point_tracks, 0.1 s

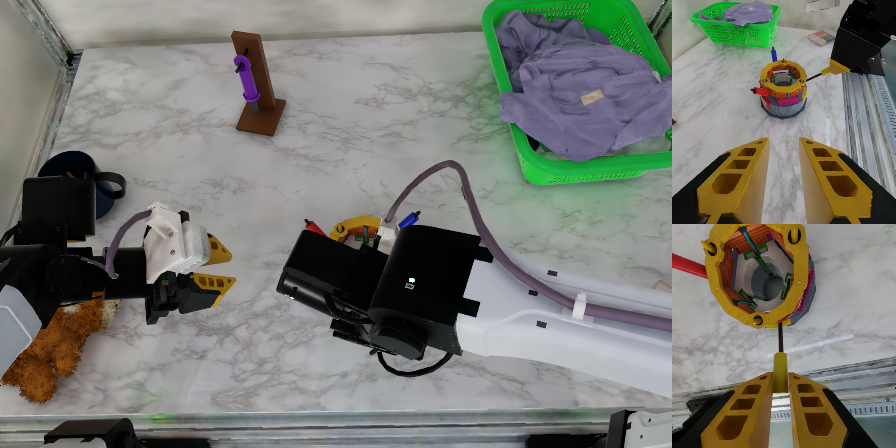R 41 114 573, -6 25 97, 96 29 -2, 13. L -132 56 587, 86 2 51, 25 86 -45, 26. Camera 696, -5 -45 -89
0: (386.2, 313.3, 0.457)
1: (357.0, 316.6, 0.574)
2: (383.6, 324.7, 0.573)
10: (119.3, 273.6, 0.526)
11: (229.8, 287.8, 0.577)
12: (224.2, 253.4, 0.598)

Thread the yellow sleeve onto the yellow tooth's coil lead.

0: (386.6, 305.0, 0.475)
1: (360.5, 310.3, 0.591)
2: (376.2, 314.8, 0.591)
10: (119.3, 273.4, 0.526)
11: (229.9, 287.8, 0.576)
12: (224.1, 252.9, 0.598)
